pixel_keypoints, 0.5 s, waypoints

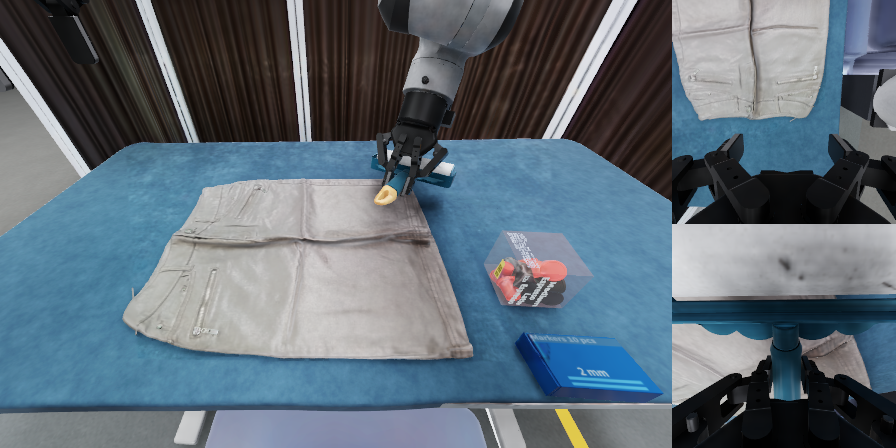R 116 -75 502, -27 93 23, 85 35 -40, 27. L -249 -135 228, 0 74 67, -3 67 -74, 85. Camera 361, -1 -74 -67

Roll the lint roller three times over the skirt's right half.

R583347501557442490567447511
